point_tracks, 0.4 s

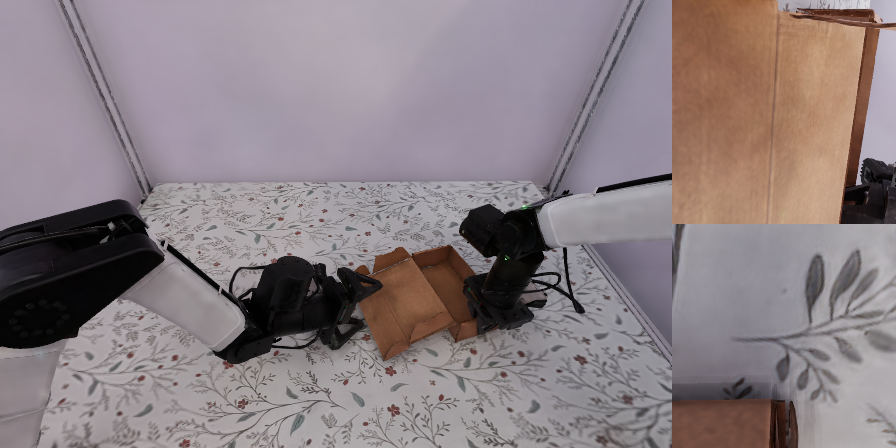R 263 188 641, -7 78 63, 30 62 -73, 7. L 55 146 641, 84 0 55, 31 -83 -47, 95. Camera 578, -2 -77 -64
0: (505.5, 283.3, 0.566)
1: (476.8, 321.5, 0.651)
2: (485.8, 334.0, 0.631)
10: (308.3, 313.6, 0.576)
11: (378.0, 280.7, 0.615)
12: (356.0, 326.6, 0.668)

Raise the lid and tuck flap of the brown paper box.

0: (505.4, 283.4, 0.566)
1: (477.3, 322.4, 0.650)
2: (485.3, 333.5, 0.633)
10: (319.8, 310.2, 0.579)
11: (388.3, 277.8, 0.619)
12: (365.3, 323.8, 0.672)
